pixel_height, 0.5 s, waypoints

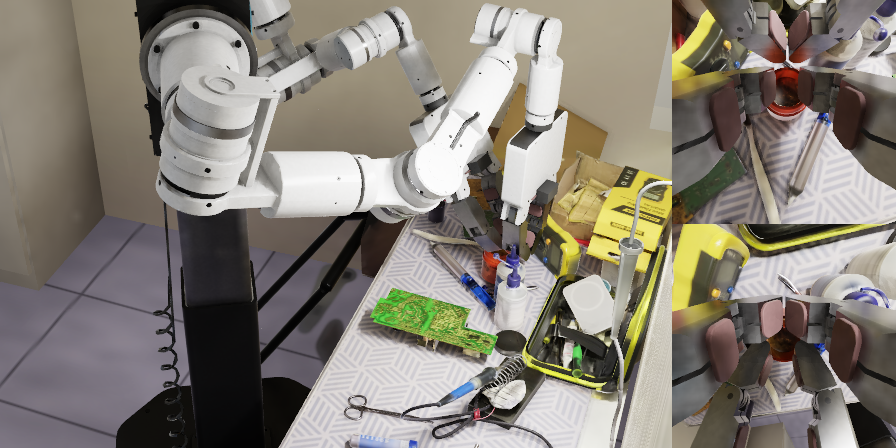R 345 1238 1574, 0 100 1, -61 1 -80, 13. L 310 1229 1603, 45 82 -35, -61 0 -79, 35. Base. Camera 1310, 0 60 80, 100 0 0

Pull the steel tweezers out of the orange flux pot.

R525242099500500499499 L502240081500500500499
